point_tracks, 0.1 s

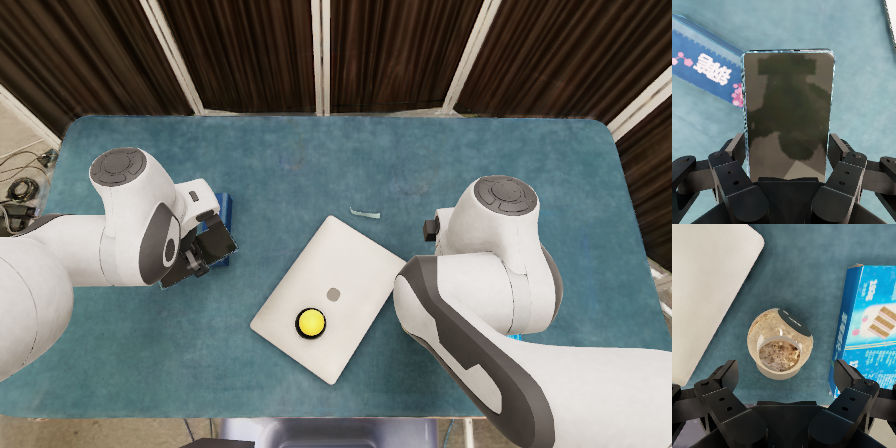R 187 142 735, -1 54 84, 100 -2 2, 85. L -284 58 819, -2 41 91, 53 78 -33, 70. Camera 878, 1 -36 -93
0: (457.1, 273.8, 0.634)
1: (410.9, 303.3, 0.734)
2: (468.7, 302.1, 0.736)
10: (174.2, 229.4, 0.710)
11: (204.0, 271.3, 0.804)
12: (185.5, 235.2, 0.834)

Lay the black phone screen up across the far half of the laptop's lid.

0: (484.3, 284.0, 0.617)
1: (433.2, 310.6, 0.719)
2: (491.9, 308.2, 0.722)
10: (221.7, 231.8, 0.692)
11: (238.8, 264.7, 0.795)
12: (235.3, 241.0, 0.813)
